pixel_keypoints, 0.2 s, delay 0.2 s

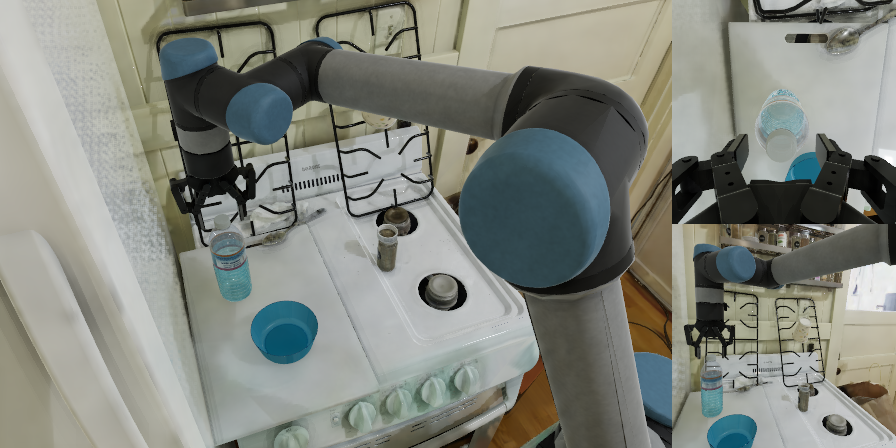R -200 -14 860, 0 74 68, 94 -23 25, 59. Camera 815, 0 -73 -68

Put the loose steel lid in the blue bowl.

R384361464370460466419445468
